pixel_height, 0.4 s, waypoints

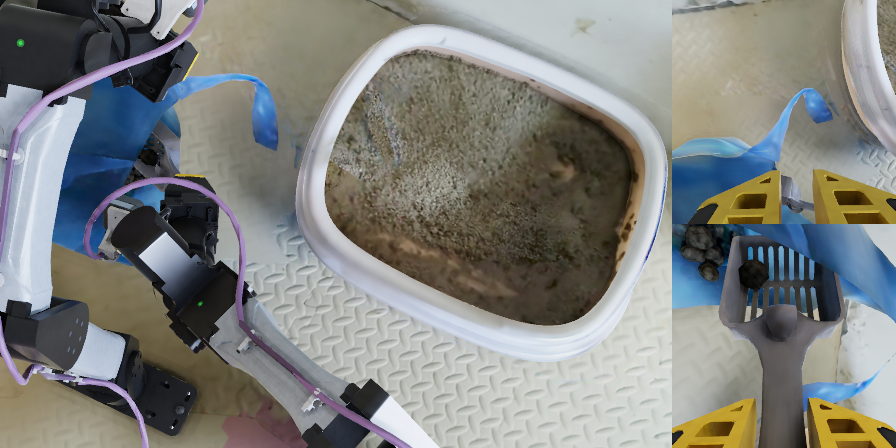R -186 998 309, -15 58 80, 16 -79 60, 21. L -174 823 417, 33 85 41, 78 0 -62, 11. Camera 1136, 0 97 26, 100 0 0

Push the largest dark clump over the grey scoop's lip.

R189169137530481469479 L175049313500500500499
